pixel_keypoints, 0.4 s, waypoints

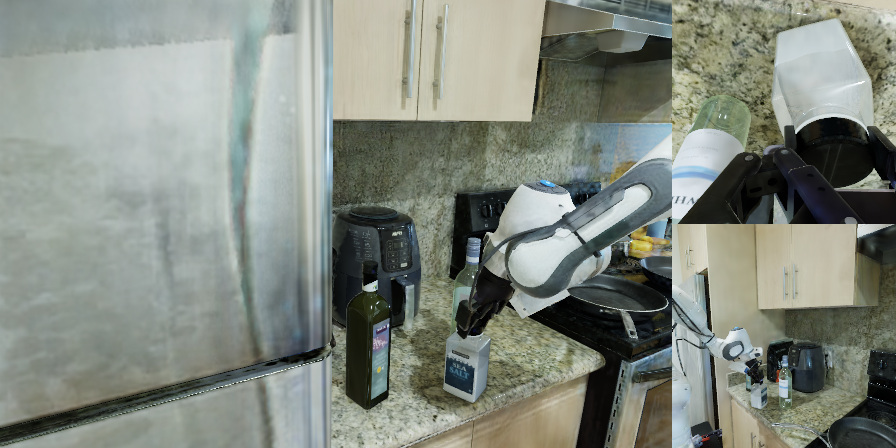R 289 224 847, -17 84 51, -83 15 -53, 54. Camera 575, 0 -97 -24

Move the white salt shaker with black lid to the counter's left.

R654593498638654485627660510
